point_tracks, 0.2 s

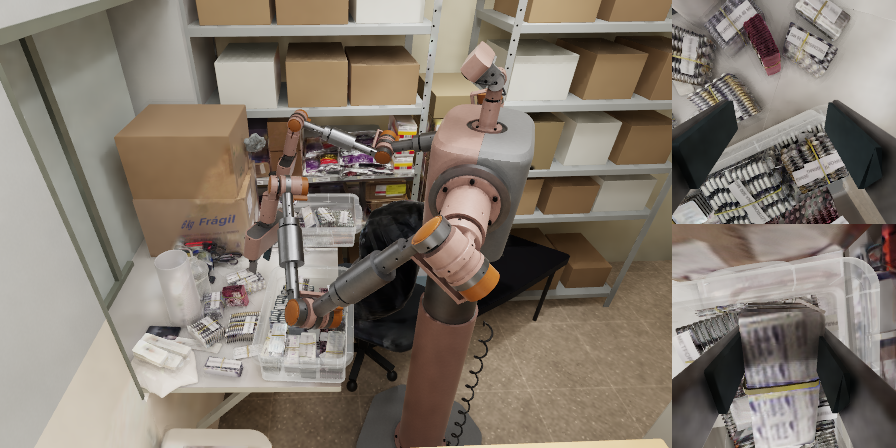R -212 -114 1605, -25 78 57, 13 -56 82, 40. L -226 114 1244, -23 73 64, 47 -49 73, 60. Camera 981, 0 -83 -56
0: (286.2, 167.2, 1.536)
1: (278.7, 198.1, 1.580)
2: (282.5, 190.3, 1.630)
10: (264.8, 233.7, 1.167)
11: (267.9, 255.1, 1.274)
12: (251.5, 270.3, 1.215)

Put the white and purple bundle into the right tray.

0: (284.3, 173.1, 1.573)
1: (277.7, 202.9, 1.620)
2: (282.2, 195.7, 1.665)
10: (265.6, 233.1, 1.168)
11: (268.7, 254.2, 1.276)
12: (252.2, 269.5, 1.217)
